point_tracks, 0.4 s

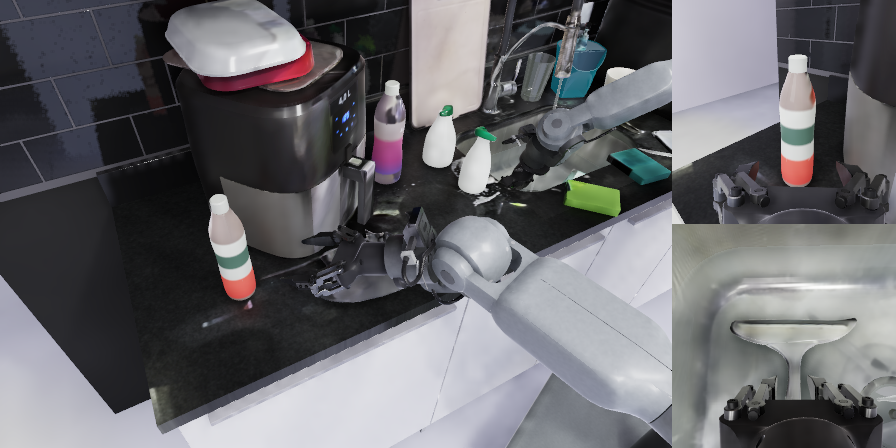R 475 -71 1279, -14 48 86, 89 -32 33, 36. L -67 59 720, -88 6 48, 33 -65 68, 87. Camera 842, -2 -73 -68
0: (520.8, 175.4, 1.175)
1: (492.4, 202.3, 1.270)
2: (507.3, 196.5, 1.288)
10: (361.7, 258.8, 0.663)
11: (307.5, 238.0, 0.757)
12: (281.5, 284.6, 0.684)

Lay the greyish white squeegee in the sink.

0: (522.0, 173.9, 1.170)
1: (490.1, 202.2, 1.261)
2: (511.5, 194.0, 1.287)
10: (338.9, 259.2, 0.669)
11: (290.4, 237.7, 0.765)
12: (261.6, 279.0, 0.698)
